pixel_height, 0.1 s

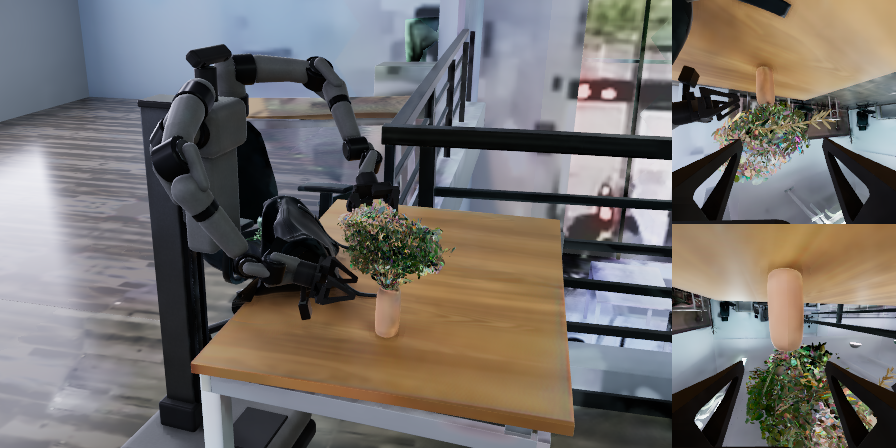R 37 698 1486, 96 26 -9, 9 1 100, 89. L 112 605 1705, 24 56 -79, 96 -1 29, 89. Camera 817, 0 34 94, 100 0 0

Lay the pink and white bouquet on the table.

R354288116500500499501 L379218212500500500501
